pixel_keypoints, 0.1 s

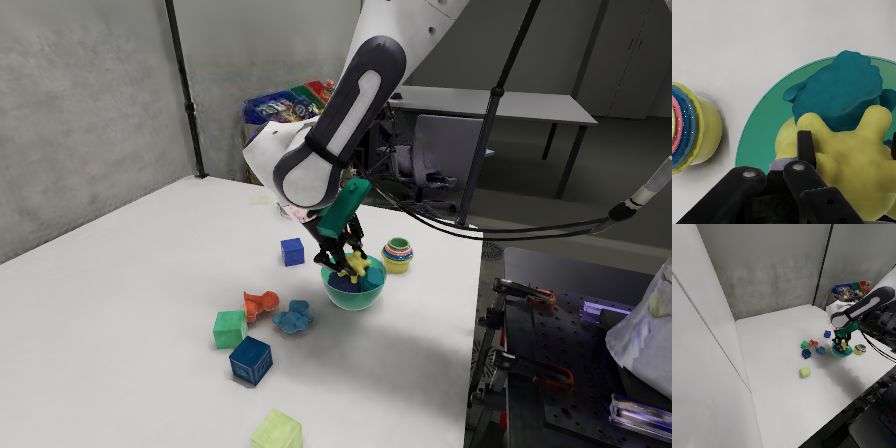R 45 86 746, 54 70 48, -51 72 -47, 44. Camera 571, 0 -86 -50

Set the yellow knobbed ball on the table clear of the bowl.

R493478469525532459520545484
